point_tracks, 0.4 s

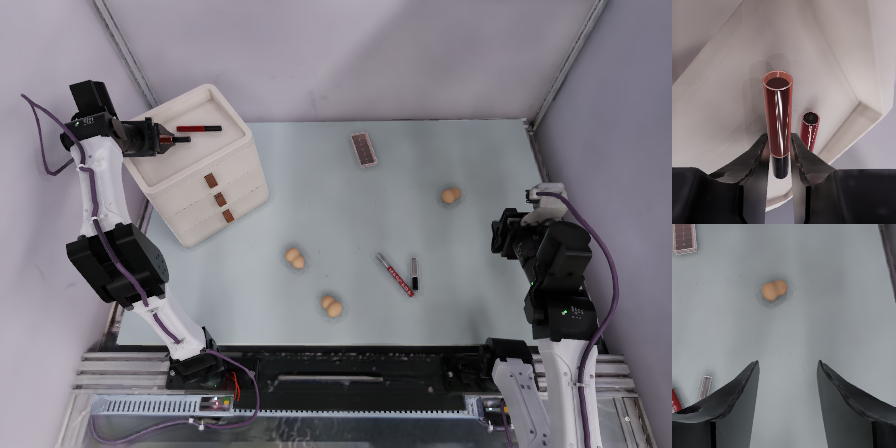R 340 0 802, 0 -66 75, 100 -1 -2, 42. L -385 -191 925, 2 -18 98, -2 -98 -18, 14. Camera 949, -2 -51 -86
0: (529.6, 269.0, 0.712)
1: (492.2, 224.2, 0.803)
2: (524.0, 223.8, 0.802)
10: (140.8, 138.6, 0.807)
11: (166.2, 132.4, 0.922)
12: (167.6, 147.7, 0.928)

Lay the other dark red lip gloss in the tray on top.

0: (529.7, 269.1, 0.712)
1: (492.4, 224.2, 0.803)
2: (523.9, 223.8, 0.802)
10: (140.2, 137.2, 0.801)
11: (165.9, 133.2, 0.916)
12: (166.8, 142.2, 0.920)
